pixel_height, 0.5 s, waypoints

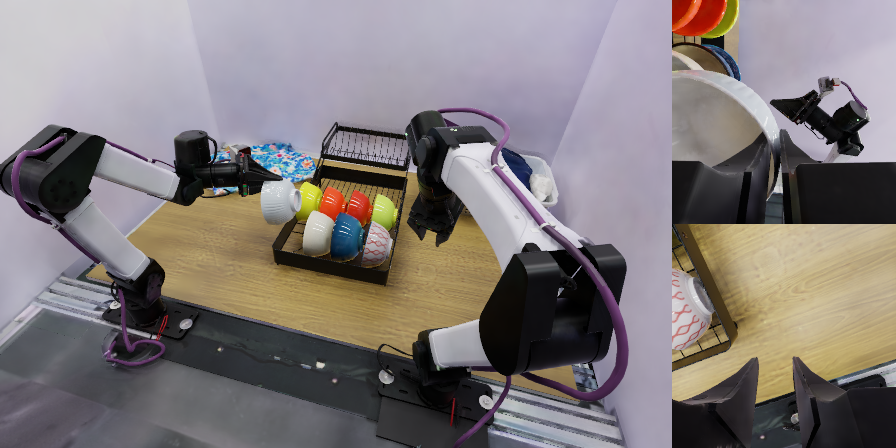R 189 458 509, 29 85 44, 83 1 -56, 29. L -136 443 686, 96 9 25, 6 -99 12, 8. Camera 652, 0 65 76, 100 0 0

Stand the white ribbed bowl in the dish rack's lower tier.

R432235194500500500501 L279178213504502496492
